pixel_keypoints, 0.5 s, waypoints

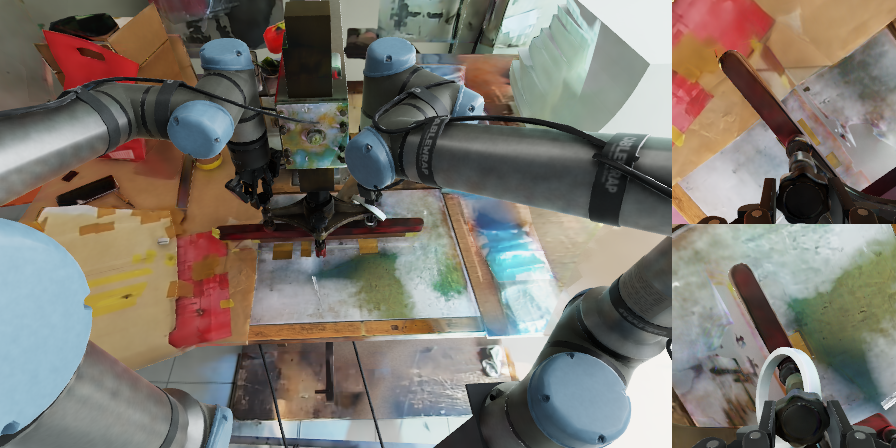R 81 -65 797, 1 63 78, -42 71 -57, 37. L -161 -57 789, 1 63 78, 57 -64 51, 37. Camera 764, -1 -63 -78

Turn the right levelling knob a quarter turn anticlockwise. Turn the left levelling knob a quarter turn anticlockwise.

R541391501532448493542462509 L415397500424452495429469505
